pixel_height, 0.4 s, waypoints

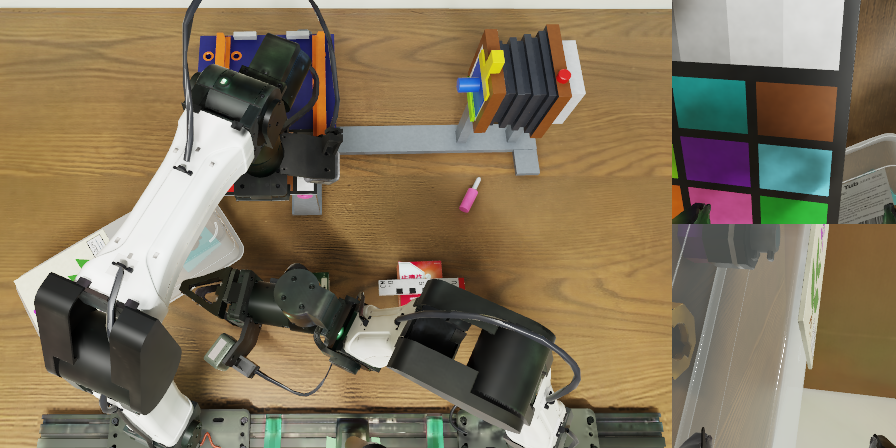R -191 776 168, -97 16 20, -16 -99 2, 46. L -90 708 318, -1 99 17, 2 17 -99, 49. Camera 890, 1 94 33, 100 -1 0

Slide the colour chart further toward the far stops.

R197292114500500500501 L269179164500500500501
